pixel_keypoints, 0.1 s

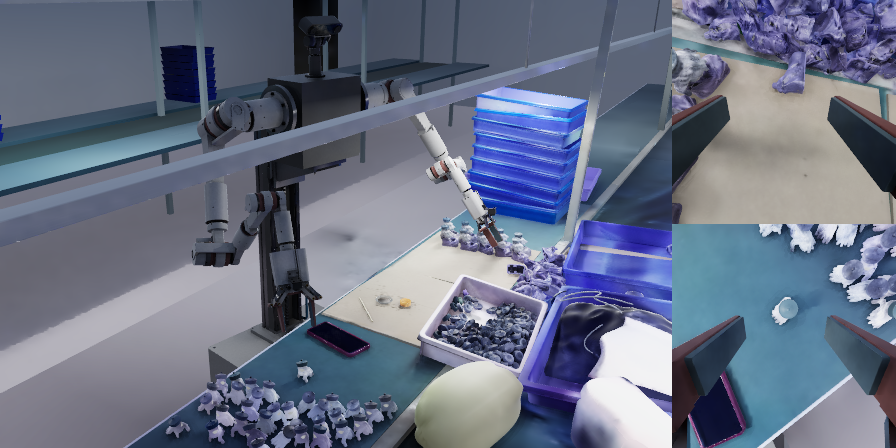R -90 252 1578, 15 98 -9, -94 12 -31, 68. L 542 67 2164, 50 86 -8, -42 16 -89, 78. Base. Camera 892, 0 -94 -34

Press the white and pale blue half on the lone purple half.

R456582499479651500447660501 L646484496662535498664528500 B500500500
